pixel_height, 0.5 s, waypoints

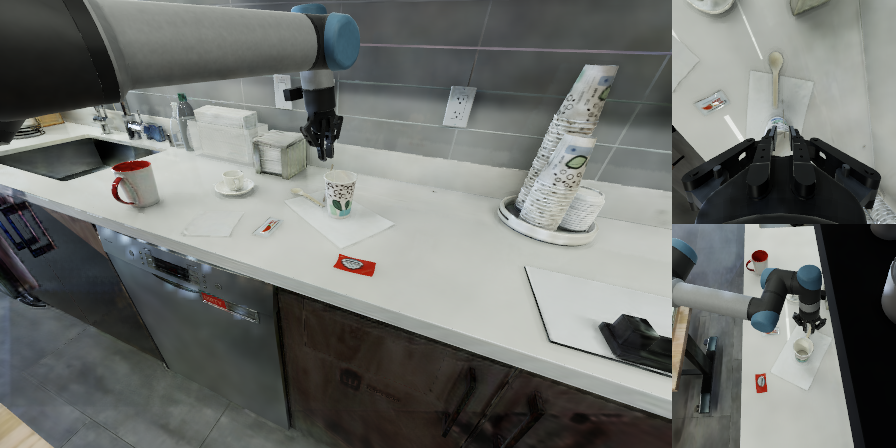R -19 220 703, 13 99 2, 68 -11 72, 20. Camera 385, 2 53 85, 100 -3 0

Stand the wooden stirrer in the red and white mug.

R330154163517568520501
